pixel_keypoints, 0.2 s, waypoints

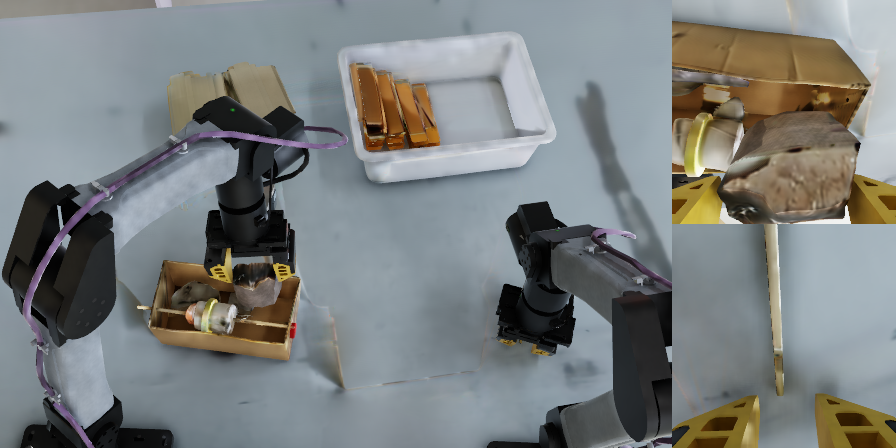R 268 167 1114, 0 56 83, 94 27 -18, 24. L -108 64 1041, 5 72 69, 100 -4 -3, 59. Camera 1053, 0 -52 -85

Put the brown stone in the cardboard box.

R703613506671662507699674508 L415488528439583527411583525
